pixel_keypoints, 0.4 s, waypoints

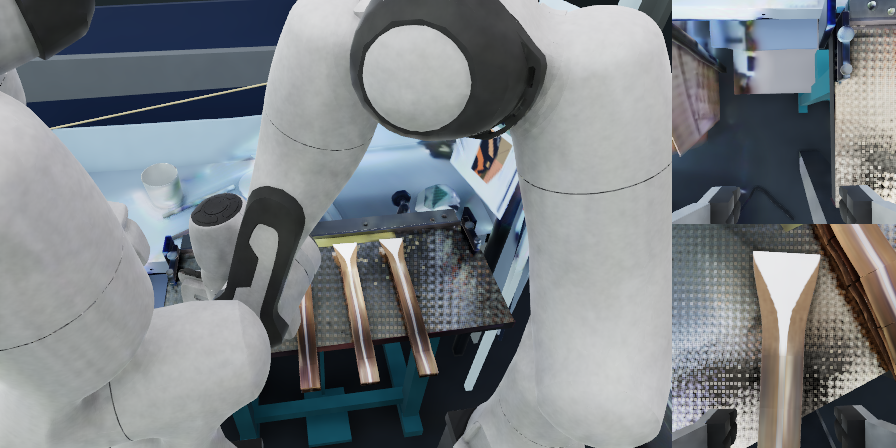R -157 181 809, 0 71 70, 95 23 -23, 57. L -399 92 768, 0 71 70, 99 -9 9, 56. Camera 744, 0 -72 -70

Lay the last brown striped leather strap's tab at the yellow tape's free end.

R399616539390664537429686533 L231506500286579500234586500
